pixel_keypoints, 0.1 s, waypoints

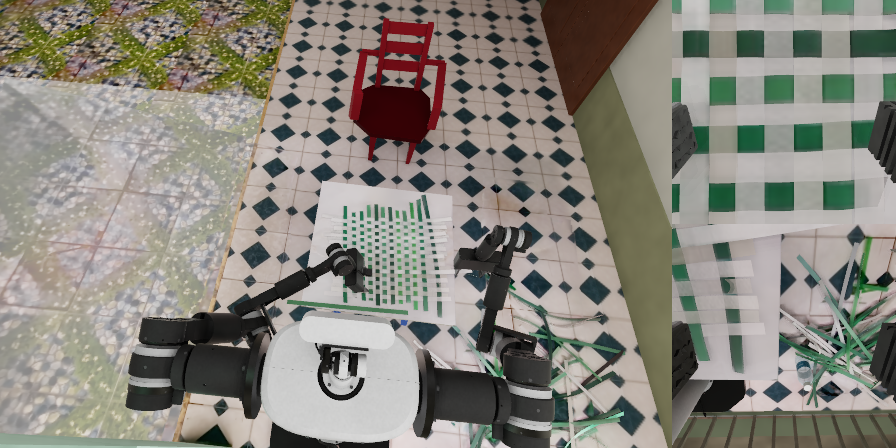R 483 177 1415, -1 51 86, 99 9 -4, 80. L 112 220 1525, 42 46 78, -4 87 -50, 80. Camera 1465, 3 -50 -87

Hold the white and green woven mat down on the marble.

R640553505616575502643573507 L517566500528601500529566500
